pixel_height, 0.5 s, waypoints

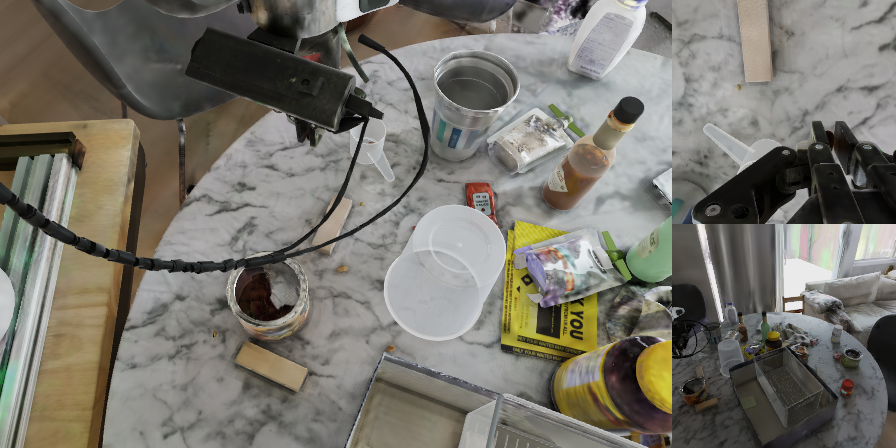R -30 467 354, 1 100 -6, -90 4 43, 9. Camera 549, 0 90 45, 100 0 0

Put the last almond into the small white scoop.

R365122073507517501491
